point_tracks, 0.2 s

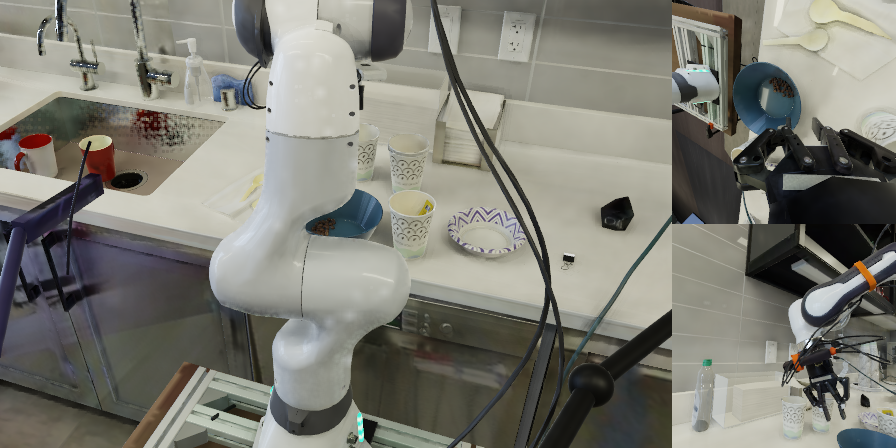R 21 -116 1328, 1 97 23, 7 -23 97, 41. Camera 790, -1 -81 -58
0: (345.8, 107.1, 1.301)
1: (345.6, 169.1, 1.299)
2: (347.3, 164.8, 1.358)

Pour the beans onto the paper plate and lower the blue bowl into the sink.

0: (342.6, 112.4, 1.312)
1: (340.3, 173.4, 1.304)
2: (342.0, 170.3, 1.364)
